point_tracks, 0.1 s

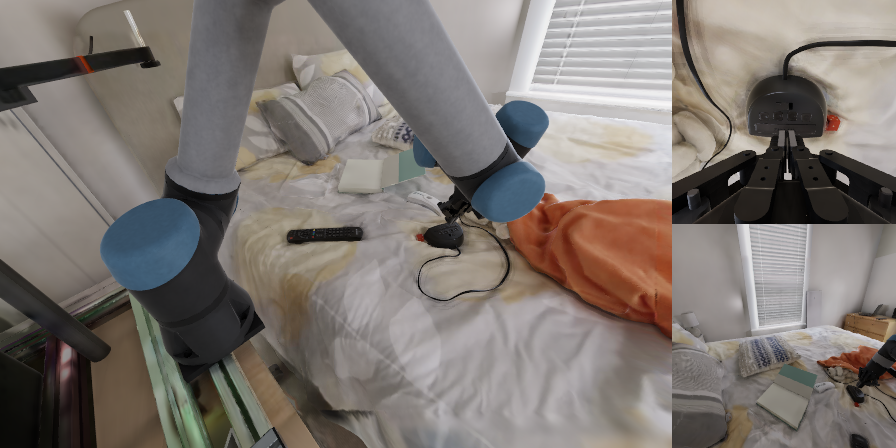R 290 -17 672, -1 51 86, -95 26 -17, 1. Camera 502, -12 -78 -61
0: (473.9, 187.2, 0.569)
1: (455.7, 216.1, 0.674)
2: (448.3, 218.3, 0.671)

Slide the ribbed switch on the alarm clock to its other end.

0: (479.1, 199.7, 0.576)
1: (457.8, 224.9, 0.684)
2: (450.8, 226.9, 0.680)
